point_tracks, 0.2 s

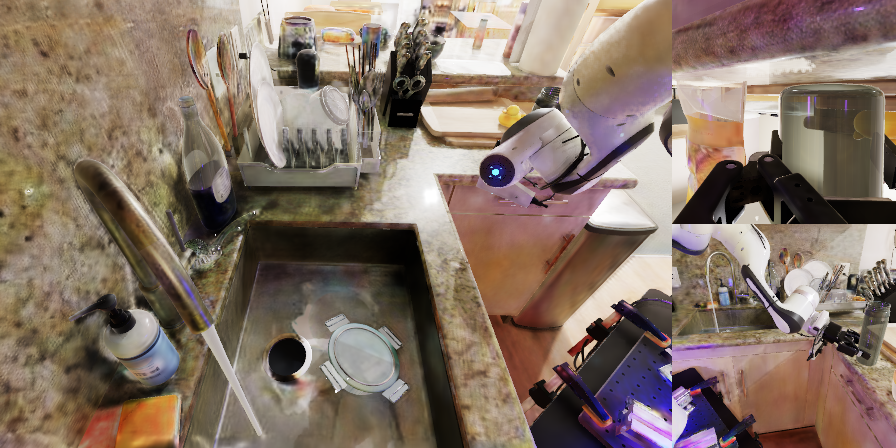R 538 -206 906, 62 -29 73, -76 -46 46, 66. Camera 669, 2 -73 -68
0: (519.7, 156.1, 0.819)
1: (544.9, 155.7, 0.887)
2: (513.2, 144.6, 0.926)

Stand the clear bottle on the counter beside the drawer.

0: (519.8, 158.9, 0.824)
1: (536.1, 156.8, 0.904)
2: (519.5, 151.2, 0.925)
